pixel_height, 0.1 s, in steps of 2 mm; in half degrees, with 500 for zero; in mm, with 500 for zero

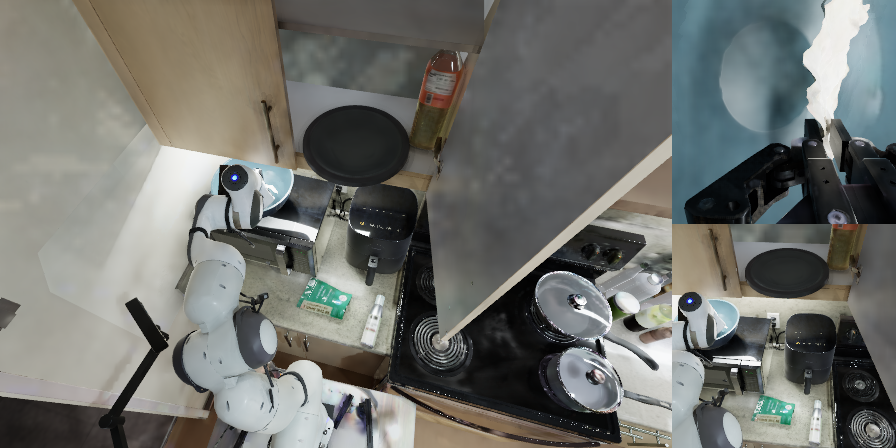R -274 944 755, -3 83 55, 6 -55 83, 14. Camera 1320, 0 84 54, 100 0 0

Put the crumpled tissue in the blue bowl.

R261190187499500500486
